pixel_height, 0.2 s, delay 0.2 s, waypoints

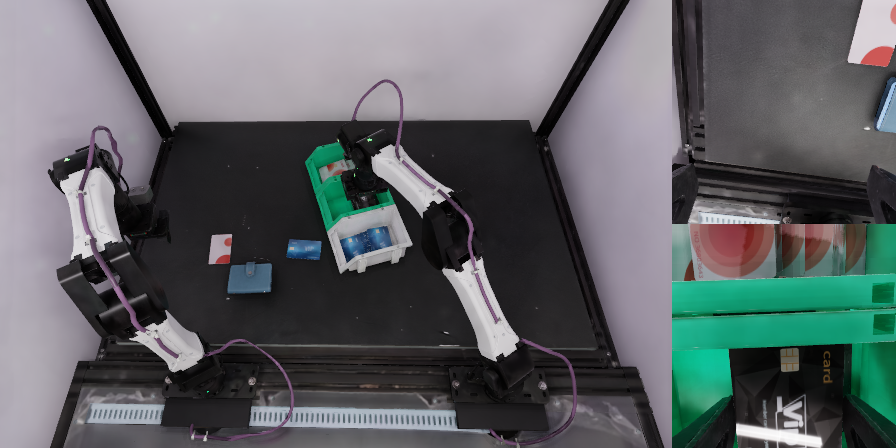R 47 905 636, -5 97 24, 97 -1 25, 53. L -425 784 429, 1 100 -2, 99 -1 15, 86. Camera 970, -2 86 51, 100 2 0

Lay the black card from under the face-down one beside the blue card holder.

R362192068498501499499 L146242186501500501501
